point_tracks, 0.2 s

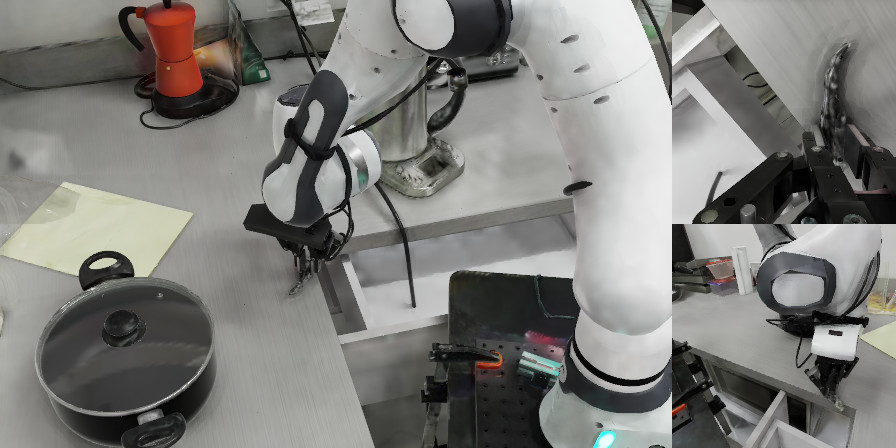R -47 70 1377, 1 75 66, -92 -25 29, 20. Camera 991, 0 -74 -67
0: (305.9, 211.7, 1.297)
1: (318.9, 268.7, 1.371)
2: (297.5, 262.5, 1.382)

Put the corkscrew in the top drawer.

0: (319.4, 185.3, 1.263)
1: (325.8, 243.7, 1.339)
2: (315.2, 239.8, 1.347)
